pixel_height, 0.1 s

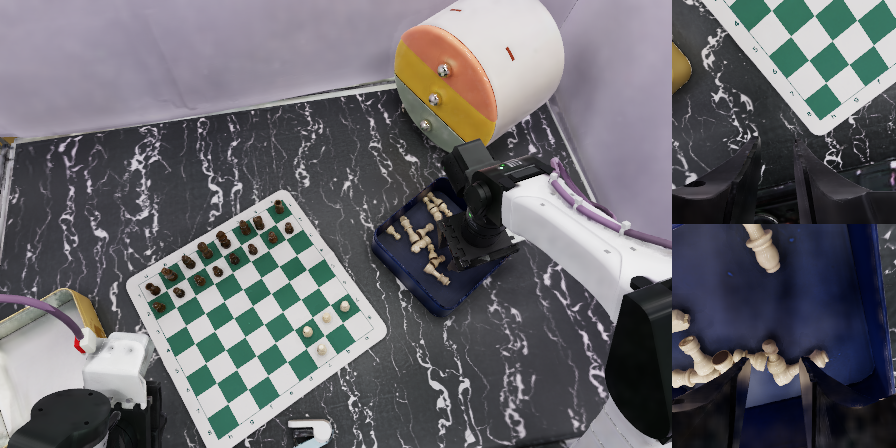R 202 713 254, 16 99 6, 30 1 -95, 37. L -231 600 -2, 4 82 57, 100 0 -8, 24. Camera 754, 0 92 40, 100 0 0

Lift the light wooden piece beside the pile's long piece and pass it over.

R451253032500500500501 L150416154500500500501
